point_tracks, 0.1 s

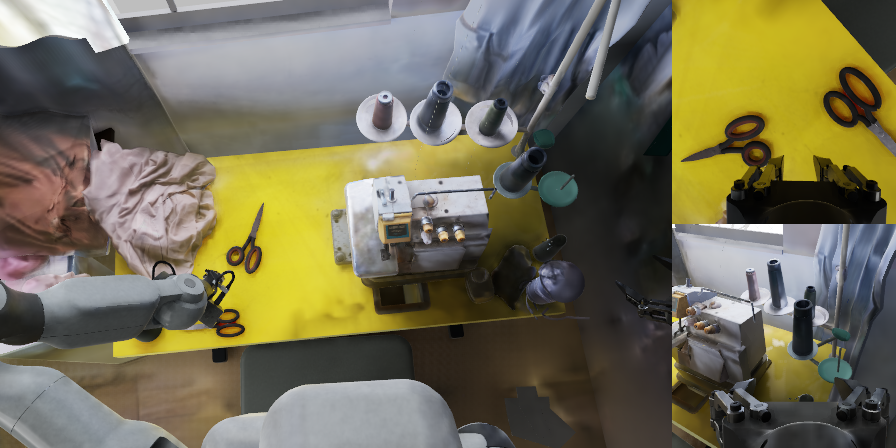R 545 84 979, -43 -48 77, 84 -51 15, 89. L -277 145 1256, 6 2 100, -56 83 1, 35. Camera 1324, 0 -30 -95
0: (699.4, 310.3, 0.887)
1: (613.8, 286.5, 0.971)
2: (659.7, 254.7, 0.987)
10: (201.3, 291.7, 1.136)
11: (210.4, 296.1, 1.256)
12: (223.7, 276.6, 1.255)

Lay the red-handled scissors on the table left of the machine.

10: (206.8, 272.3, 1.141)
11: (211.8, 276.2, 1.261)
12: (231.0, 262.1, 1.260)
